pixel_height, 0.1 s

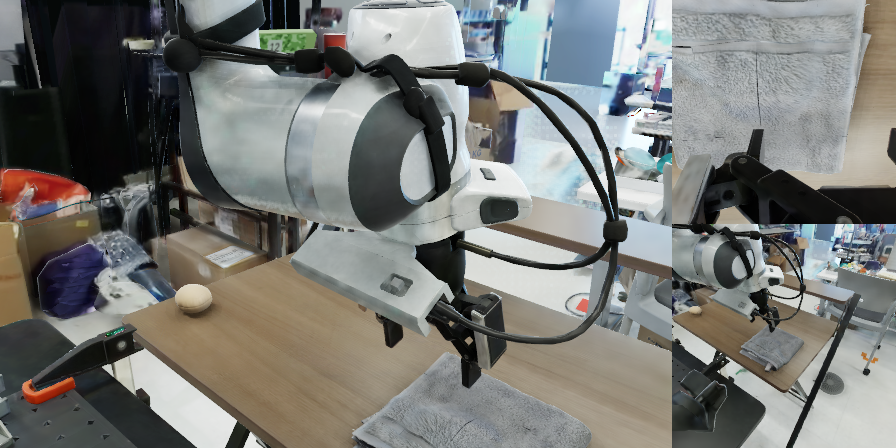R 95 330 497, 14 97 19, -72 -3 70, 89. Camera 400, 0 35 94, 100 0 0

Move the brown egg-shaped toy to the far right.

R395349079497502500499
